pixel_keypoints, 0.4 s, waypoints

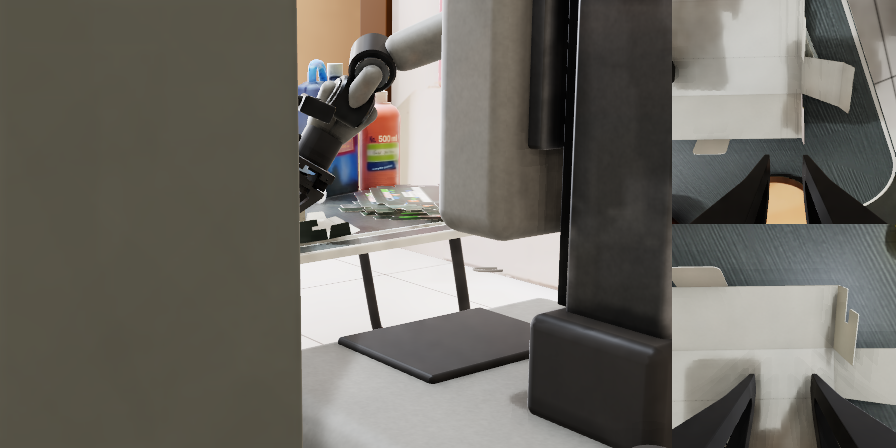R -82 -11 1321, -51 86 7, -20 -20 96, 35. L -107 -50 1190, 5 98 21, 19 20 -96, 20. Camera 247, 0 -98 -18

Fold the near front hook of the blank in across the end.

R485381500446499497441488500 L380321510416457511411448515
